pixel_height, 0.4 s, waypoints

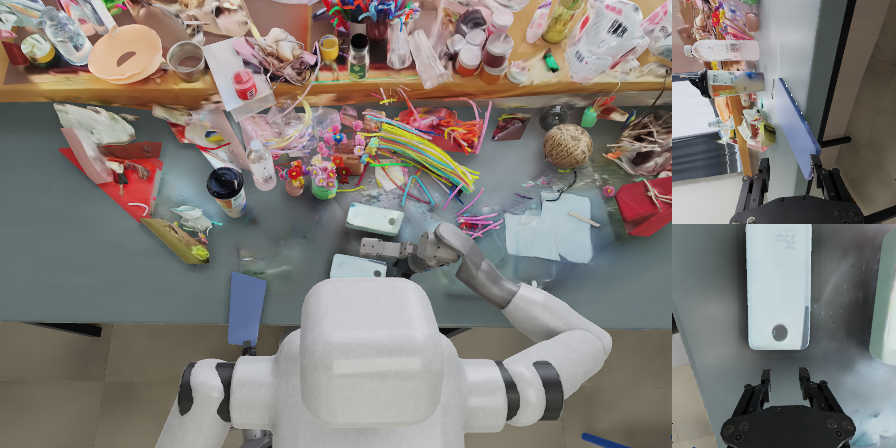R 161 1201 280, -24 97 3, 16 1 99, 31. L -204 1213 89, -17 26 95, 10 96 -24, 46. Camera 1256, 1 95 32, 100 -1 0

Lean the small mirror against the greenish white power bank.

R396272055500500500499 L252354019507499507499
